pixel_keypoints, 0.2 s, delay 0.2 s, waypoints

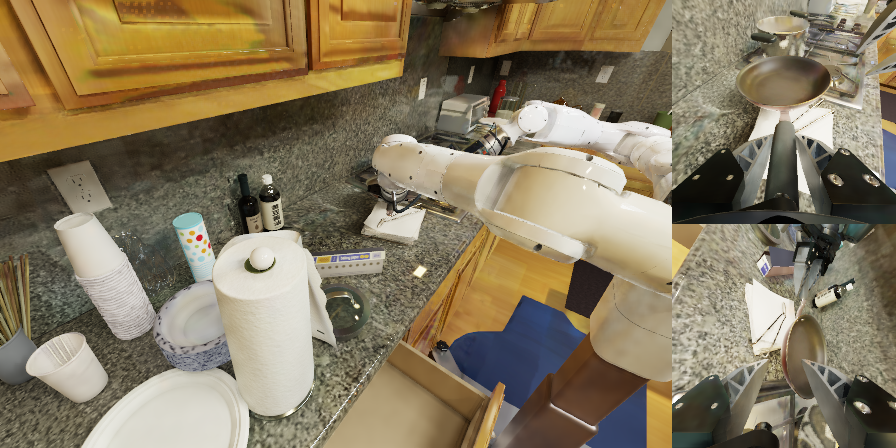R 344 -147 948, -76 55 34, -60 -80 -4, 42. L 179 -75 888, 16 18 97, 97 13 -19, 24. Camera 580, 0 -82 -57

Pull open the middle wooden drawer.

R650423503621461464610432485 L579445508579463509572462504
